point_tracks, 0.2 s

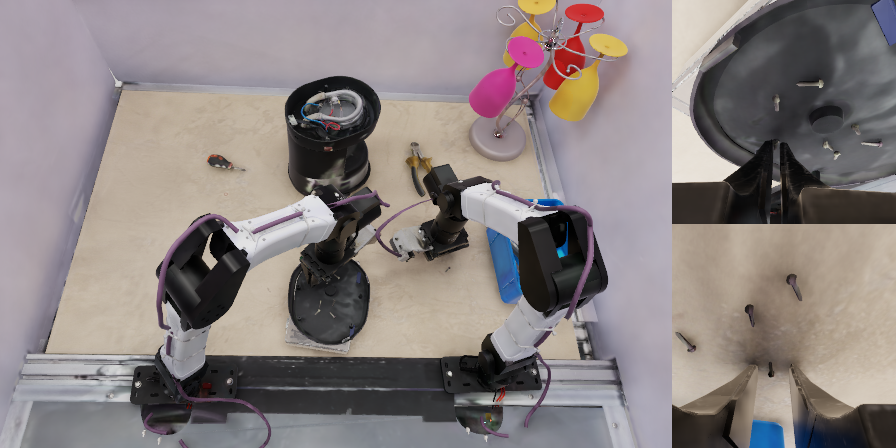R 258 49 1054, -4 46 89, -37 -83 41, 25. L -44 116 945, -6 48 87, 67 67 -32, 3. Camera 956, 5 -46 -88
0: (462.3, 220.9, 0.948)
1: (452.0, 253.4, 1.045)
2: (442.8, 236.9, 1.064)
10: (316.0, 255.4, 0.840)
11: (318.3, 283.8, 0.941)
12: (310.9, 275.8, 0.949)

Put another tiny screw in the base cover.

0: (462.3, 220.9, 0.948)
1: (452.0, 253.5, 1.045)
2: (442.8, 236.8, 1.064)
10: (316.7, 255.0, 0.838)
11: (318.4, 282.5, 0.941)
12: (312.2, 275.6, 0.947)
